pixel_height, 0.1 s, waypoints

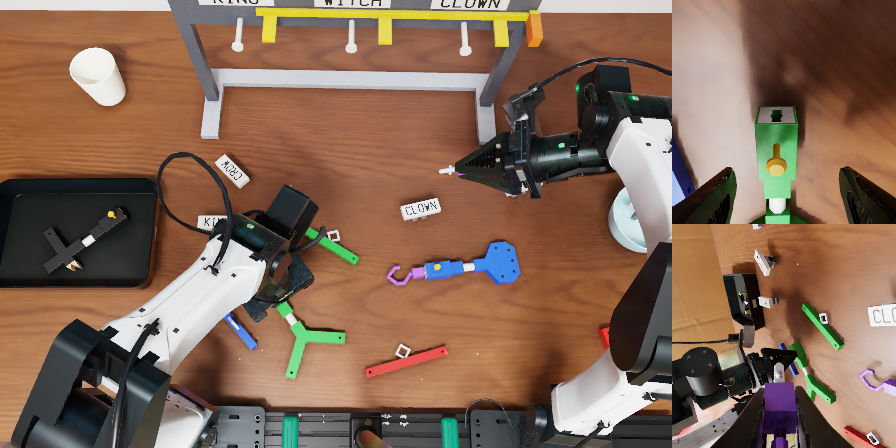R 177 701 331, -88 48 8, 46 88 -12, 13. L -91 846 197, 2 100 3, 81 -4 59, 56. Camera 892, 0 94 34, 100 0 0

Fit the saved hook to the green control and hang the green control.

R466169191501500500487 L277297024496501501501
